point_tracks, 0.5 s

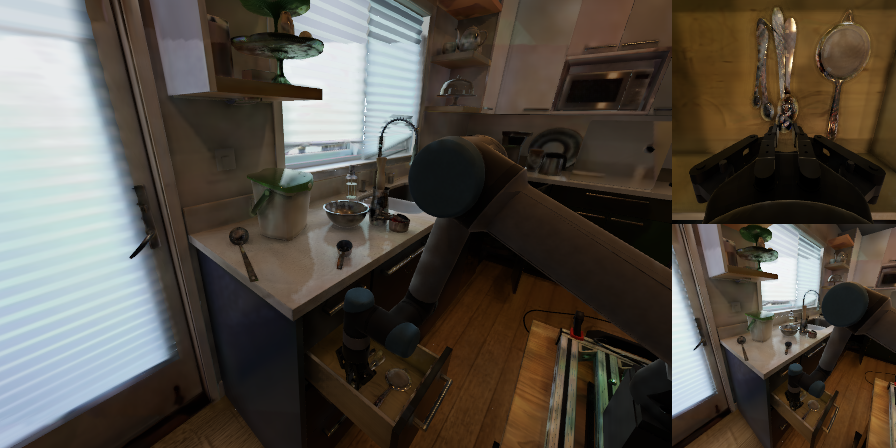R 53 458 781, -2 93 37, 73 26 -63, 21. Camera 432, 2 -93 -37
0: (355.9, 349.4, 0.737)
1: (348.6, 376.2, 0.793)
2: (359.6, 385.0, 0.768)

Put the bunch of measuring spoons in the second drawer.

0: (355.7, 349.1, 0.737)
1: (343.3, 371.8, 0.807)
2: (364.9, 389.3, 0.756)
